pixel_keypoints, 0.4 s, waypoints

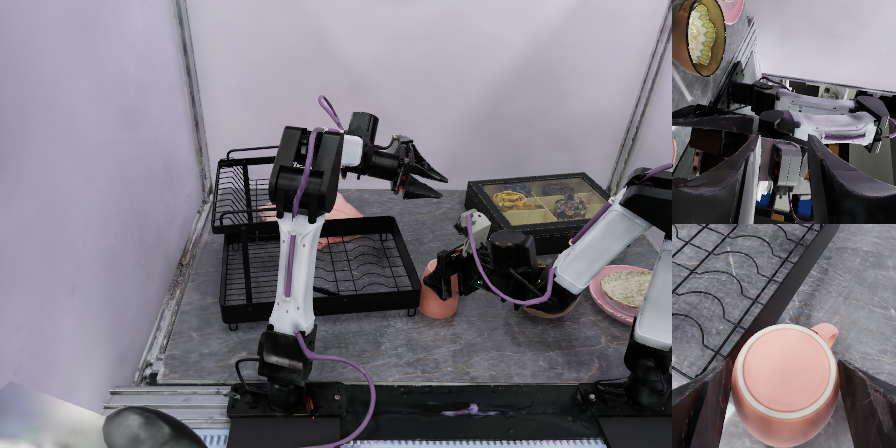R 215 96 1120, -57 -24 78, 81 -34 49, 72. L 207 -78 1118, 98 21 6, 21 -81 -54, 30. Camera 790, 0 -83 -55

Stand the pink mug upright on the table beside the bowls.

R663574479604553487625537474 L544424500605425498598460501
